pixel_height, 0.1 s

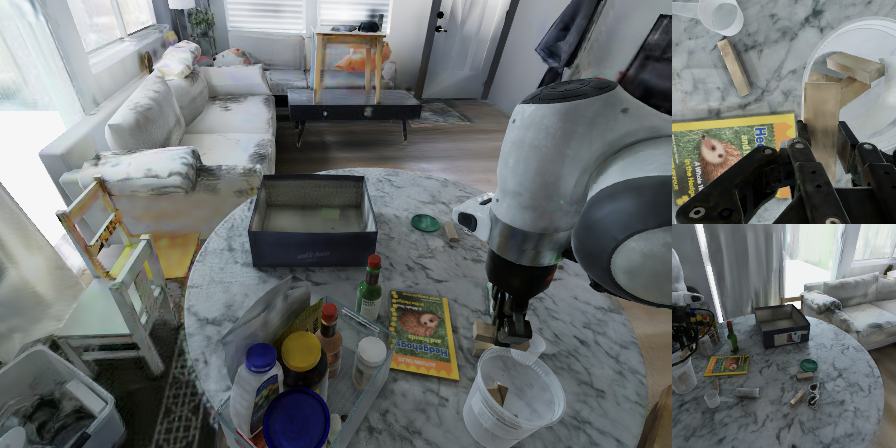R 266 409 286, 17 98 -4, -25 0 -97, 25. Camera 586, 3 61 79, 100 -5 0

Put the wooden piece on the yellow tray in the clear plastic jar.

R514346179499485501476
